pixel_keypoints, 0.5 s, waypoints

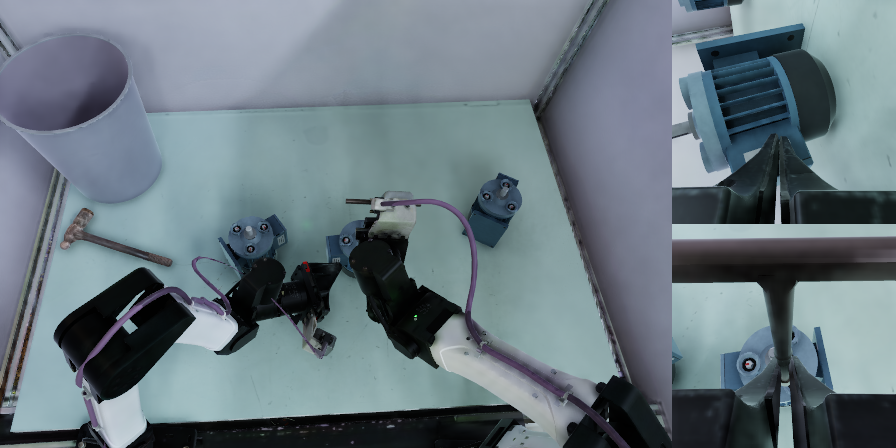R 64 14 829, -3 -69 73, 100 4 7, 7. L 1 90 931, 87 -11 48, -35 55 76, 2. Camera 926, 2 -47 -88

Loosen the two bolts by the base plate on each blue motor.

R541596526533518527545519525 L443585500499573498502567502
